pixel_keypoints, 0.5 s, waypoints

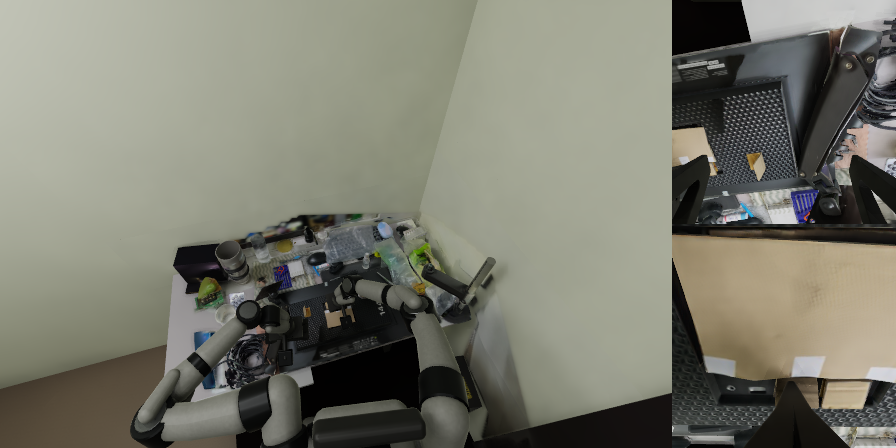R 12 331 1224, -3 47 88, -96 22 -15, 0. L -154 376 991, 2 61 79, -99 9 -5, 88. Camera 1222, -2 -64 -77

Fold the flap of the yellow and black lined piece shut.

R503609508503614512499616512
